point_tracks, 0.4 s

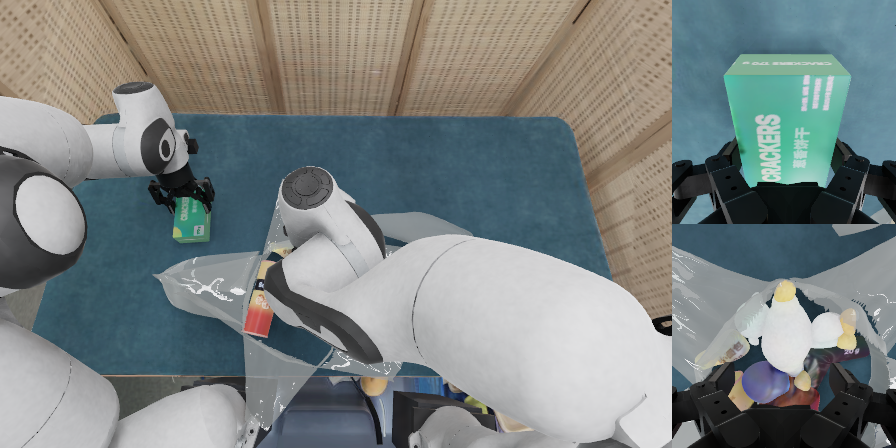R -42 68 782, -1 36 93, 80 56 -20, 85. L -363 -36 910, 2 65 76, 100 -7 3, 72. Camera 881, 1 -35 -94
0: (313.9, 237.6, 0.669)
1: (297.3, 241.5, 0.792)
2: (335.8, 269.6, 0.771)
10: (174.2, 173.5, 0.819)
11: (209.7, 208.4, 0.911)
12: (172.8, 210.8, 0.908)

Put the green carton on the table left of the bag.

0: (315.1, 242.0, 0.695)
1: (299.4, 244.4, 0.818)
2: (335.6, 273.2, 0.796)
10: (174.1, 173.5, 0.819)
11: (212.4, 208.2, 0.912)
12: (170.1, 211.0, 0.908)
